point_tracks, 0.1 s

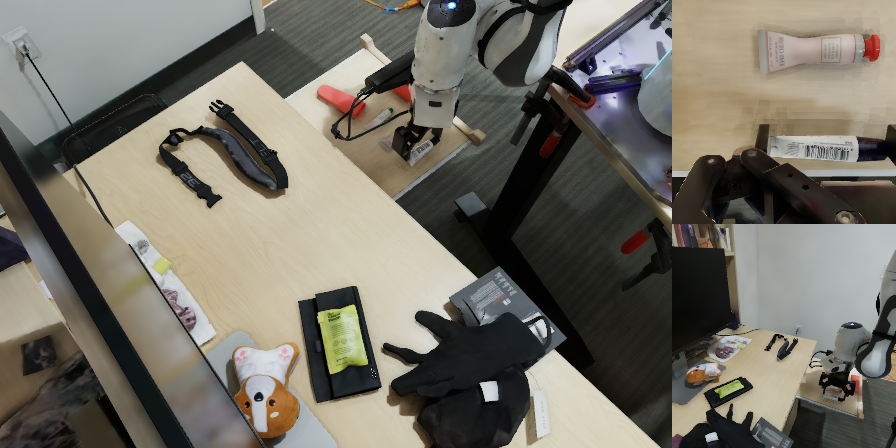R 172 -159 1060, 1 45 90, 78 -56 27, 82. Camera 832, 0 -45 -89
0: (429.3, 108.1, 0.953)
1: (401.9, 159.3, 1.047)
2: (438.5, 133.2, 1.074)

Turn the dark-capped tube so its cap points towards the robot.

0: (424.8, 110.4, 0.962)
1: (401.2, 159.6, 1.057)
2: (431.7, 135.6, 1.082)
